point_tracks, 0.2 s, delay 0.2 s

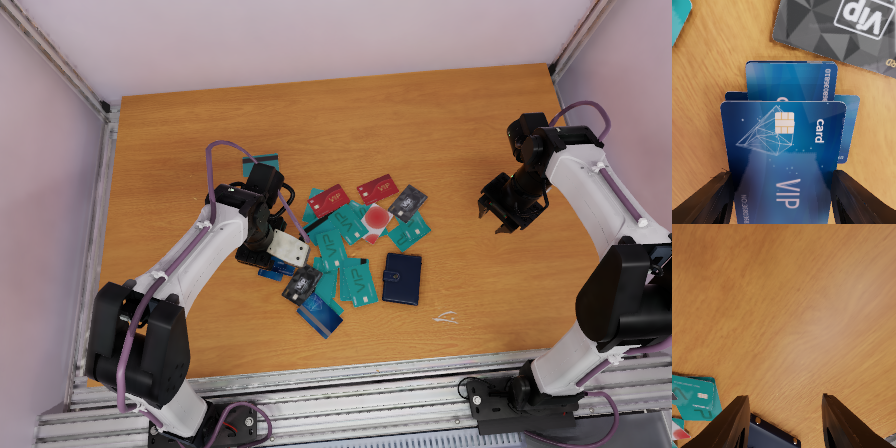R 313 -6 818, -12 45 88, 65 71 -28, 37. L -140 55 848, 4 34 94, -27 91 -31, 53. Camera 864, -2 -34 -94
0: (523.5, 189.4, 0.712)
1: (481.4, 211.0, 0.826)
2: (503.1, 231.2, 0.810)
10: (255.5, 232.2, 0.735)
11: (262.9, 267.0, 0.836)
12: (274.2, 234.4, 0.859)

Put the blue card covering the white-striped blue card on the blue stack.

0: (523.4, 189.4, 0.712)
1: (481.5, 211.0, 0.826)
2: (503.0, 231.1, 0.810)
10: (262.1, 238.2, 0.753)
11: (268.8, 271.6, 0.854)
12: (278.9, 241.3, 0.877)
